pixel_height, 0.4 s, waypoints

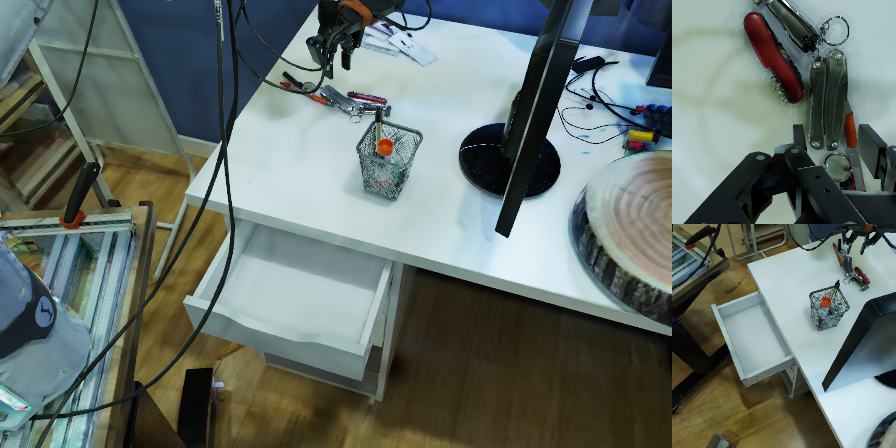R 3 667 956, 1 100 -1, -75 1 -66, 43. Camera 748, 0 78 63, 100 0 0

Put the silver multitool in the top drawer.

R333067081501498502501
